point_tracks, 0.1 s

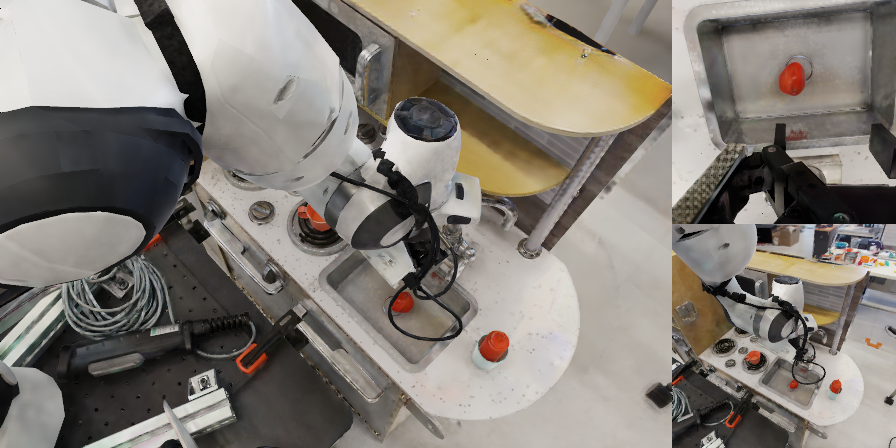R 109 50 860, 2 48 88, -62 -68 39, 63. Camera 897, 0 -50 -87
0: (411.0, 218.2, 0.754)
1: (420.9, 273.1, 0.844)
2: (386.2, 236.9, 0.876)

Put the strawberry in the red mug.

0: (416.4, 234.6, 0.778)
1: (425.0, 285.8, 0.868)
2: (391.4, 249.5, 0.900)
